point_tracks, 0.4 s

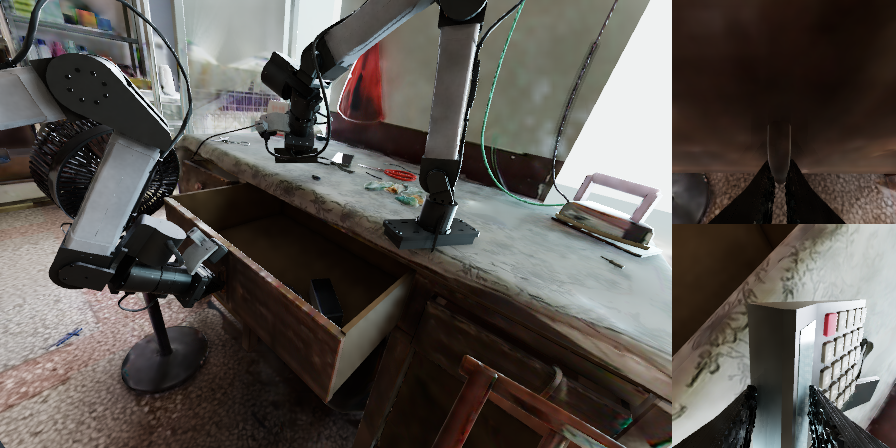R -105 -188 714, -24 43 87, -6 -90 42, 34. L -260 134 600, 44 29 85, 76 39 -53, 9. Camera 498, 15 -88 -44
0: (302.0, 117.7, 0.609)
1: (296.0, 160.9, 0.703)
2: (296.0, 144.7, 0.725)
10: (165.4, 278.2, 0.498)
11: (221.9, 287.9, 0.593)
12: (215.0, 281.2, 0.608)

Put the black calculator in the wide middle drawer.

0: (282.0, 114.0, 0.584)
1: (262.6, 151.1, 0.668)
2: (260.7, 144.3, 0.674)
10: (165.6, 278.1, 0.499)
11: (221.0, 286.8, 0.595)
12: (216.2, 282.2, 0.606)
